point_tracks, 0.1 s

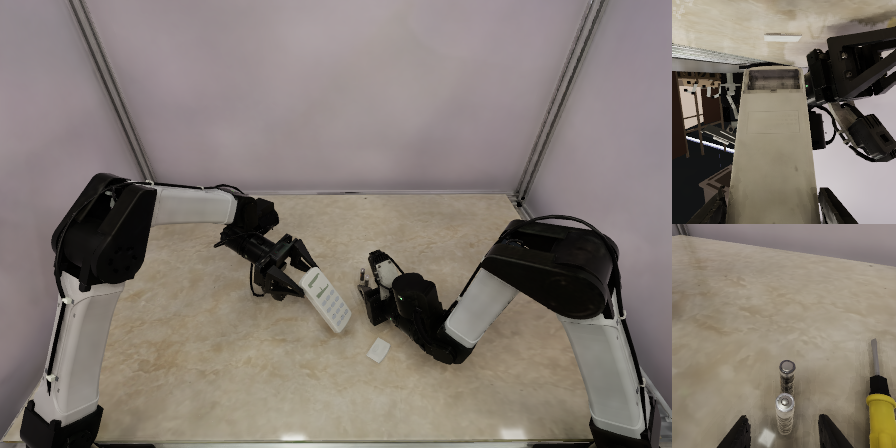R 77 140 793, -45 -28 85, 88 -31 36, 40. L -55 110 671, 85 49 -22, 49 -56 66, 53. Camera 644, -1 -77 -64
0: (402.2, 311.7, 0.691)
1: (358.8, 290.8, 0.783)
2: (381.1, 280.8, 0.804)
10: (257.6, 250.0, 0.697)
11: (317.4, 269.2, 0.695)
12: (296.6, 294.6, 0.647)

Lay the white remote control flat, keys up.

0: (404.9, 313.0, 0.682)
1: (360.5, 291.8, 0.773)
2: (383.3, 281.4, 0.795)
10: (257.6, 250.0, 0.697)
11: (311.8, 276.0, 0.682)
12: (302.7, 287.1, 0.660)
